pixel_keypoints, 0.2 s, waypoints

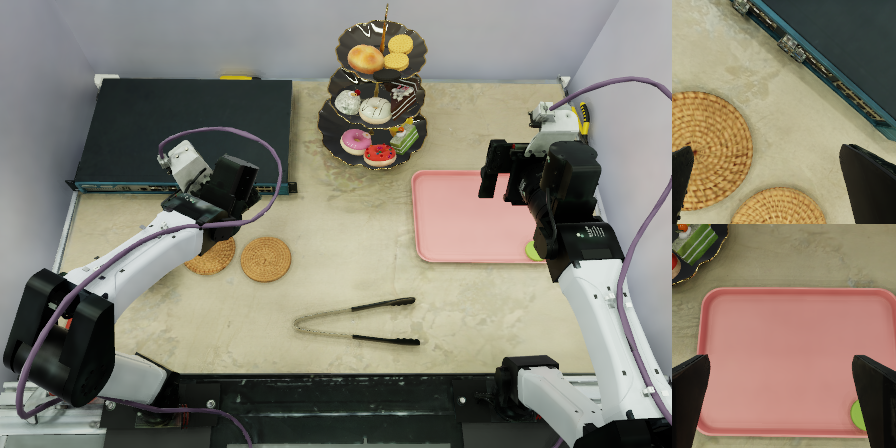R 297 -89 860, -1 -59 81, 100 0 1, 87. L -223 -34 969, -37 -29 88, 77 -62 12, 88. Camera 954, 1 -47 -88

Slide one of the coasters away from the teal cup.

R700482499643421499708421500 L409493487405466499373535476
